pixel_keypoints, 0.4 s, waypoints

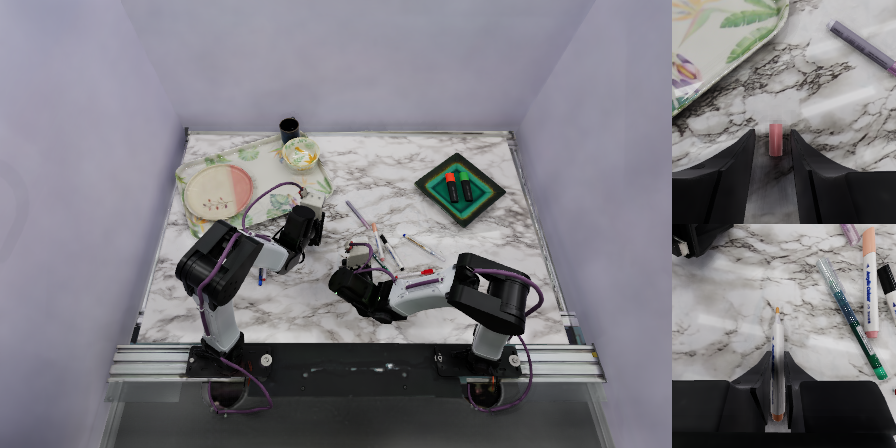R 41 133 1015, -19 -45 87, 98 -17 12, 12. L -66 6 1088, 26 -44 86, 95 26 -15, 34. Camera 966, 1 -50 -87

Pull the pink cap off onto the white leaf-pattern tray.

R526613508514571508521569505 L464533503486506503466499503
